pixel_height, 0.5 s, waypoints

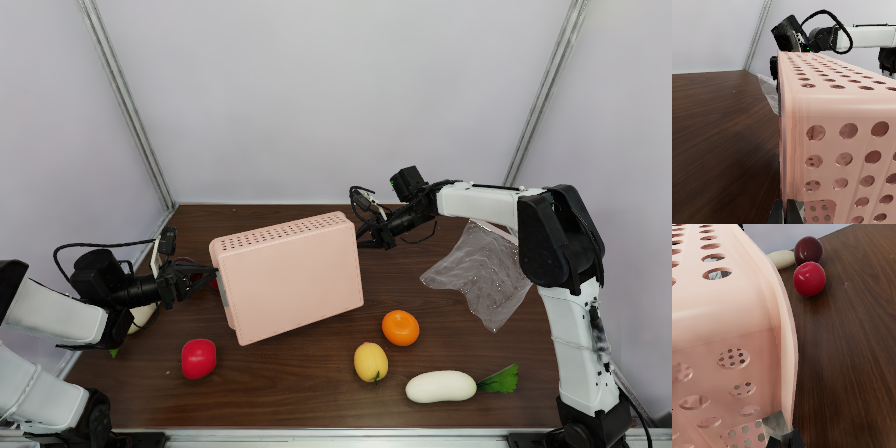R 39 500 550, -90 40 -18, -2 39 92, 5. L -249 480 440, 94 0 35, 32 -40 -86, 4. Camera 651, 0 63 78, 100 0 0

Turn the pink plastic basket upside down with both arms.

R347254123453517482495 L214282134445483494496
